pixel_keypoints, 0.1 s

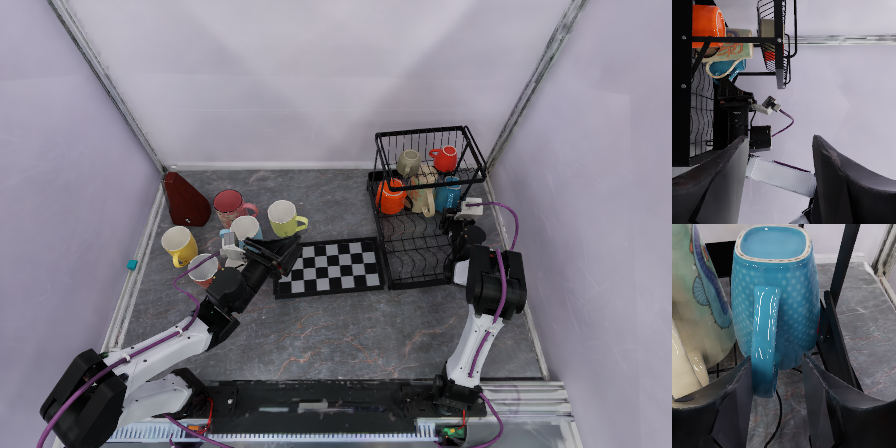R 354 -42 1088, 6 -82 56, 100 5 -3, 36. L -97 47 835, 49 -74 46, 0 -53 -85, 48. Camera 981, 0 -53 -85

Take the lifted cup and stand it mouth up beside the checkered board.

R620525500603476500624476501 L430592500458518496460541503
